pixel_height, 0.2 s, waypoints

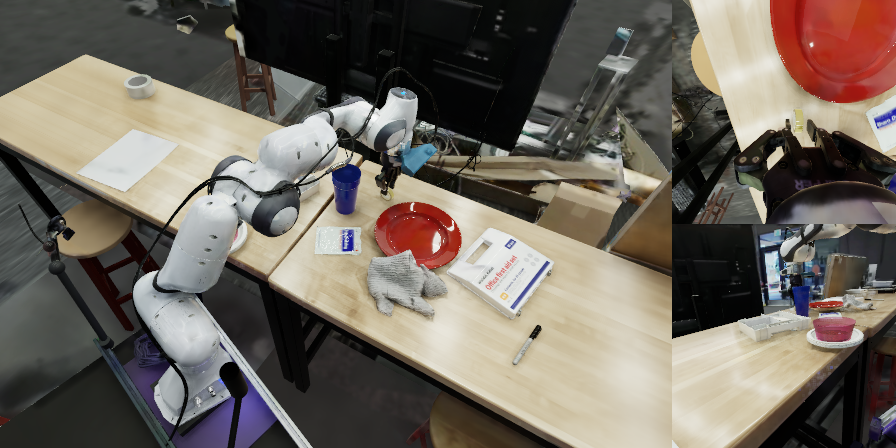R 168 911 922, -2 100 -1, -64 -2 -77, 35. Camera 959, 0 76 65, 100 0 0

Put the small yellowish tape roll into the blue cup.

R388189045501500498501
